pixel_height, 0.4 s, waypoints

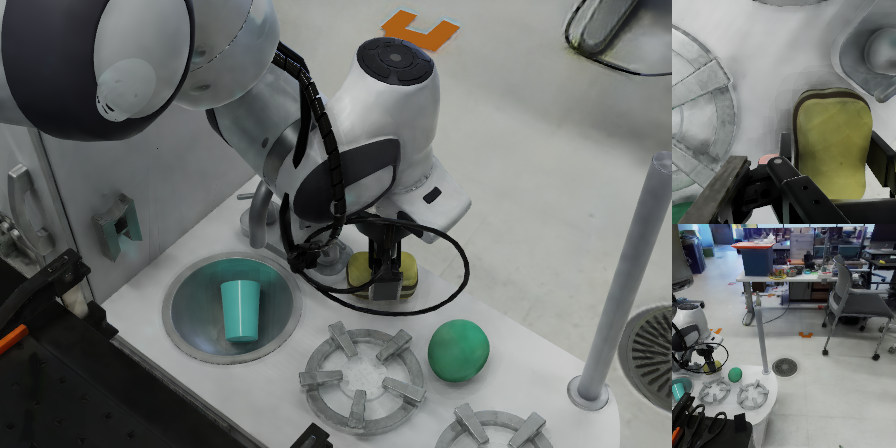R 53 845 671, 0 100 10, -2 -10 99, 54. Camera 878, 0 75 66, 100 0 0

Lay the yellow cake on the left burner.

R384271031501500499447
